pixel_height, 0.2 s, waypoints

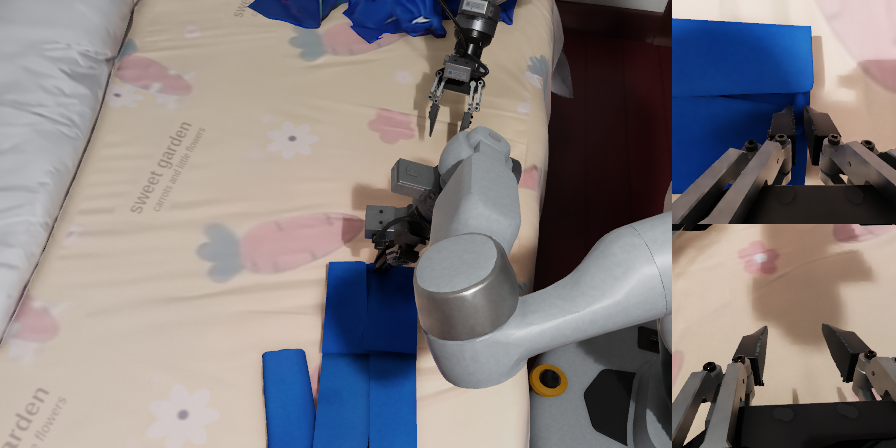R 205 935 1009, -25 70 -66, -93 0 36, 51. L 70 967 726, -42 90 10, 5 -9 100, 12. Camera 1005, 0 76 65, 100 0 0

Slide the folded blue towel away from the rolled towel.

R445134070500500500499 L384250038500506500488
